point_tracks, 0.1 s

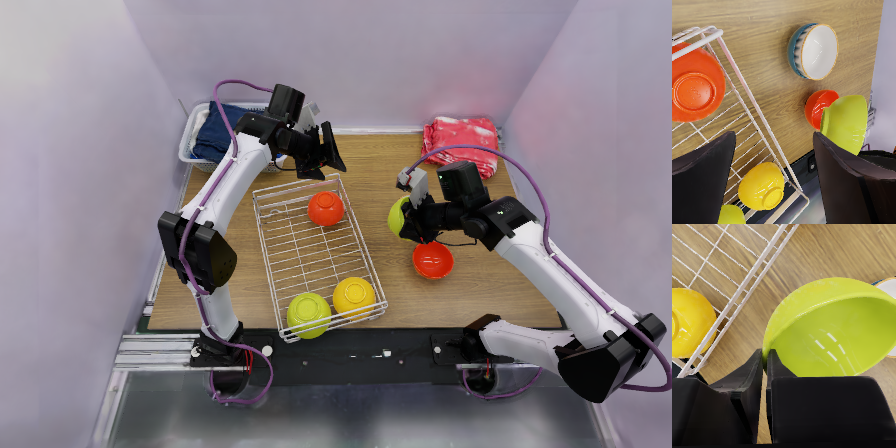R 159 16 740, -62 3 79, 60 -63 49, 5. L -11 -135 779, 60 5 80, 79 -22 -57, 65. Camera 855, 0 -49 -87
0: (448.9, 229.9, 0.646)
1: (400.6, 234.3, 0.734)
2: (405.8, 227.5, 0.746)
10: (298.0, 159.6, 0.683)
11: (345.1, 164.1, 0.755)
12: (318.7, 175.1, 0.804)

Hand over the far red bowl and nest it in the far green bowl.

0: (446.9, 231.3, 0.646)
1: (407.9, 239.1, 0.750)
2: (412.9, 234.1, 0.758)
10: (307.1, 164.5, 0.707)
11: (342.3, 175.9, 0.804)
12: (312.4, 182.6, 0.832)
